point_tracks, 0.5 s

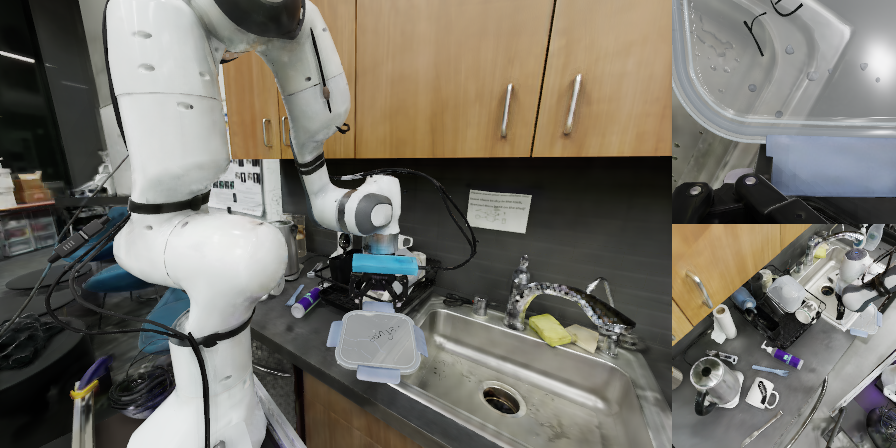R 106 226 688, -1 98 18, -99 -3 15, 79. Camera 638, -1 -97 -24
0: (379.2, 267.8, 0.666)
1: (397.4, 314.3, 0.680)
2: (358.0, 311.0, 0.695)

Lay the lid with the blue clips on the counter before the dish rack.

0: (344.9, 269.6, 0.692)
1: (356.0, 310.3, 0.725)
2: (334.3, 312.7, 0.715)
